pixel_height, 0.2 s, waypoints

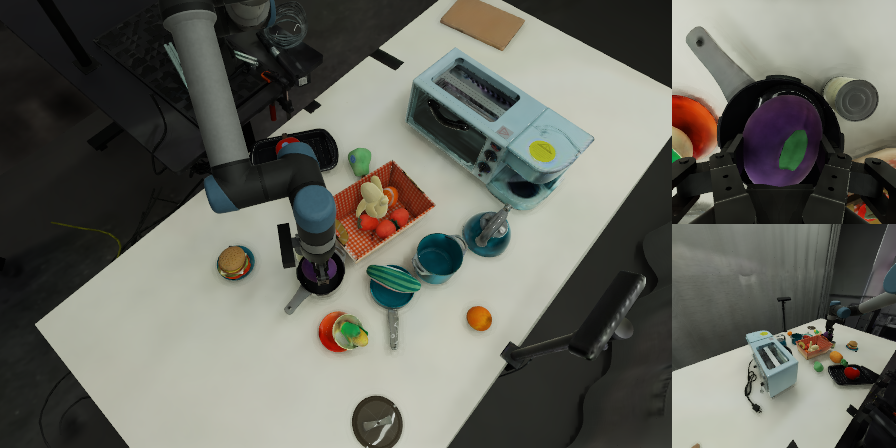R -37 955 375, 0 100 0, -19 0 98, 55. Camera 1066, 0 89 45, 100 0 0

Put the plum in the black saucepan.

R319269088500500500460
